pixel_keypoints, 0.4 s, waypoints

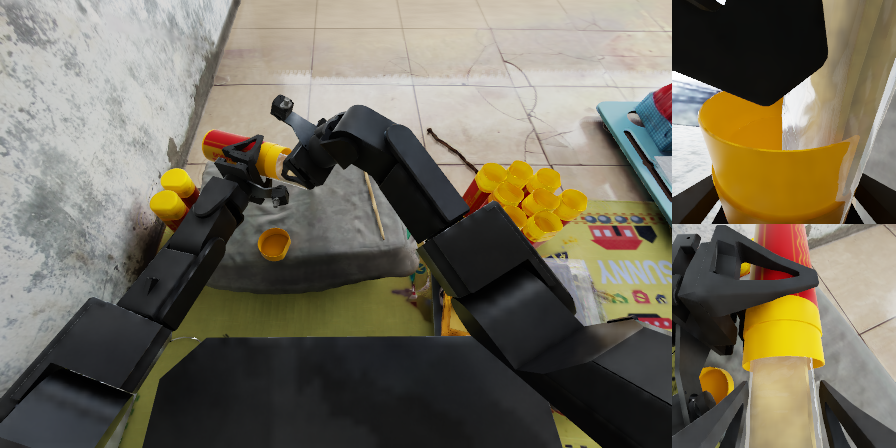R -78 -111 561, -62 10 78, 43 -78 45, 54. L -146 -144 601, 39 -79 47, 12 55 83, 63. Base. Camera 775, 0 -49 -87

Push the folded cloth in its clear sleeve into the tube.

R498383500449435498469391502 L394460498431409484422376517 B500500499
